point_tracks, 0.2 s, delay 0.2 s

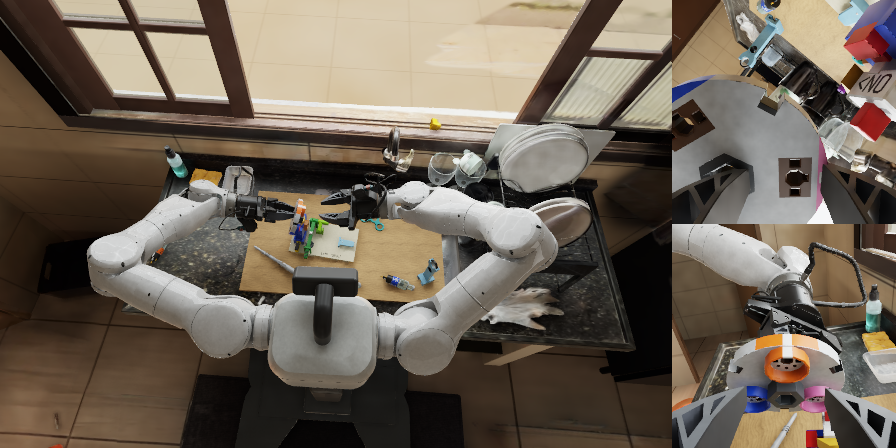R -32 -37 1070, -97 5 22, 10 -79 61, 44. L -131 -35 1134, 98 13 17, -10 -41 91, 47. Camera 1209, 1 -47 -88
0: (366.9, 208.2, 1.043)
1: (323.3, 219.6, 1.050)
2: (325.9, 202.1, 1.089)
10: (251.2, 206.7, 1.114)
11: (292.0, 208.0, 1.164)
12: (291.9, 216.5, 1.104)

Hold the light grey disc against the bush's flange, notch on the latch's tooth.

0: (364.3, 208.8, 1.047)
1: (320.6, 219.8, 1.052)
2: (323.4, 202.3, 1.092)
10: (251.2, 206.7, 1.114)
11: (292.0, 210.9, 1.143)
12: (292.0, 213.5, 1.125)
